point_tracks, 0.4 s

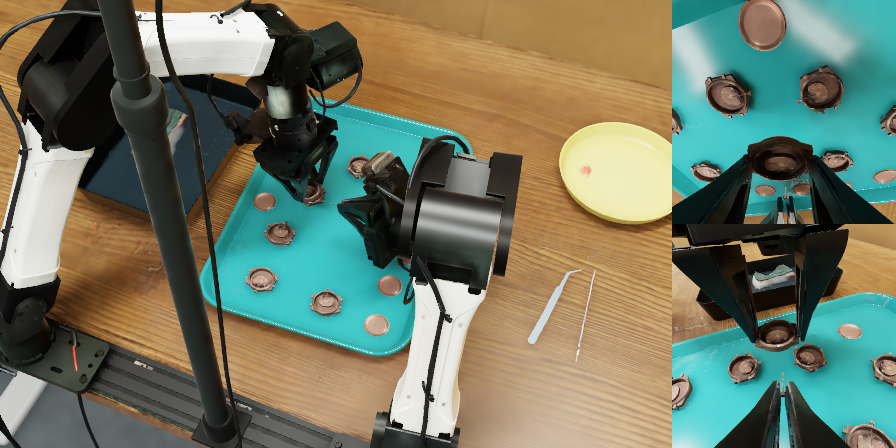R 14 -20 1166, -77 -27 58, 61 -59 53, 2. L -39 -52 1180, 14 68 72, 59 -64 49, 37. Camera 999, 0 -59 -81
0: (421.3, 234.6, 1.097)
1: (341.8, 214.1, 1.160)
2: (351.8, 204.5, 1.172)
10: (291.3, 117.1, 1.094)
11: (319.5, 172.3, 1.194)
12: (293.9, 198.7, 1.167)

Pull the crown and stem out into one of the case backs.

0: (453.2, 247.2, 1.066)
1: (383.3, 234.3, 1.155)
2: (393.7, 225.9, 1.164)
10: (299.4, 124.8, 1.096)
11: (323.0, 182.0, 1.195)
12: (302.6, 203.0, 1.172)
